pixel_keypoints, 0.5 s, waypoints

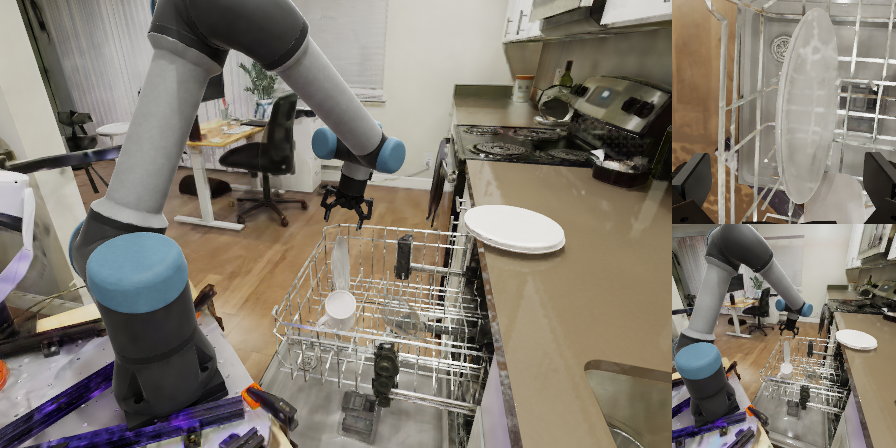R 19 -1 1042, -22 86 46, 96 28 -7, 85. Camera 375, 0 -90 -44

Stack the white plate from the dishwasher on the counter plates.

R516445500488493500523508500
